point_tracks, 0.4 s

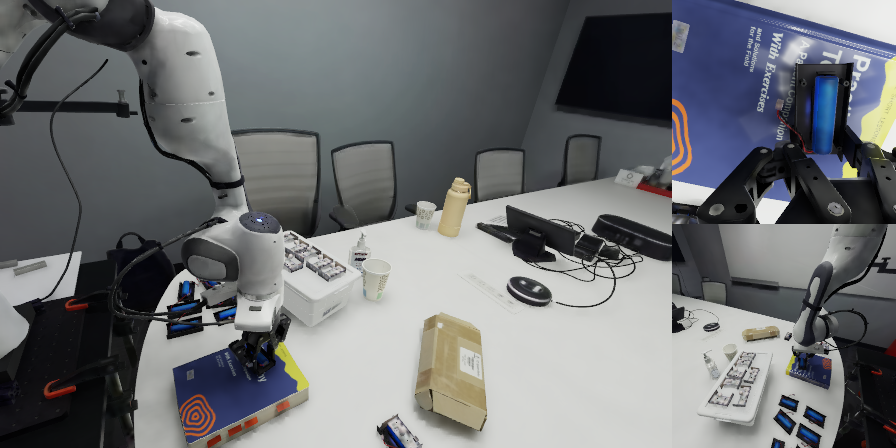R -162 301 715, -10 89 45, 68 -27 68, 43. Camera 664, 8 -89 -45
0: (261.5, 319.7, 0.661)
1: (249.5, 369.4, 0.694)
2: (273.5, 353.4, 0.736)

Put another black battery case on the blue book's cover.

0: (262.3, 321.1, 0.663)
1: (258.5, 365.2, 0.710)
2: (267.1, 359.6, 0.725)
